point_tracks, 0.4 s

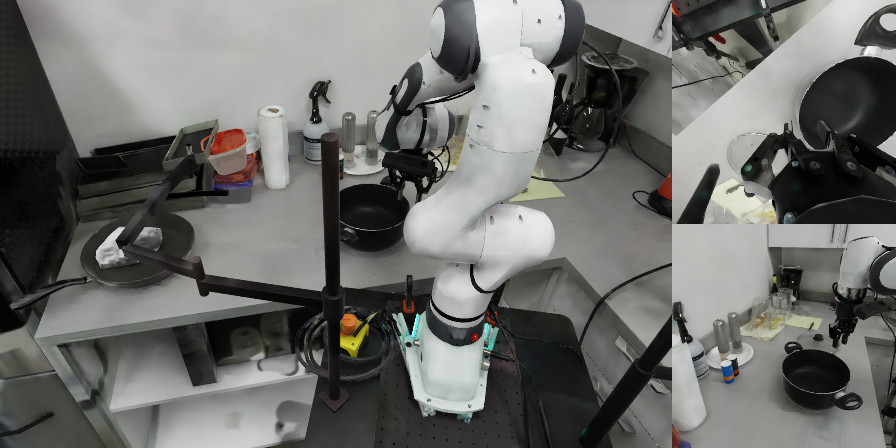R 209 -74 1277, 0 79 62, -91 -26 33, 47. Camera 906, 0 -78 -62
0: (413.5, 161.8, 1.203)
1: (420.3, 201.1, 1.266)
2: (397.7, 195.4, 1.288)

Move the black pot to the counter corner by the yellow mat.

0: (412.9, 175.7, 1.230)
1: (419.6, 213.4, 1.293)
2: (397.7, 207.7, 1.315)
